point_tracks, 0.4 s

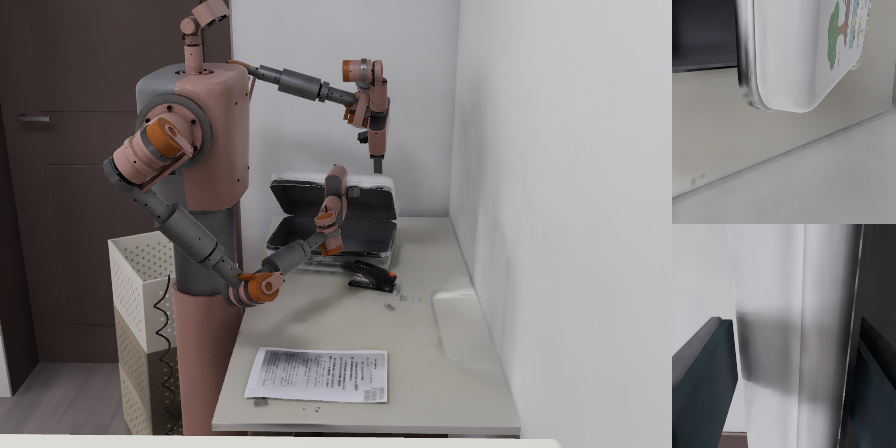R 20 -119 2169, 16 -37 92, 1 93 37, 32. L 118 -178 2097, 5 68 74, 13 -73 67, 78. Camera 879, 0 -94 -34
0: (336.1, 196.1, 2.060)
1: (342.9, 172.8, 2.160)
2: (343.0, 190.4, 2.179)
10: (379.2, 124.3, 2.008)
11: (381.3, 146.4, 2.129)
12: (377.9, 170.9, 2.064)

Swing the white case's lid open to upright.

0: (336.1, 196.2, 2.060)
1: (342.9, 172.8, 2.159)
2: (343.0, 190.5, 2.179)
10: (378.3, 155.2, 2.079)
11: (380.6, 175.0, 2.199)
12: (377.3, 199.5, 2.134)
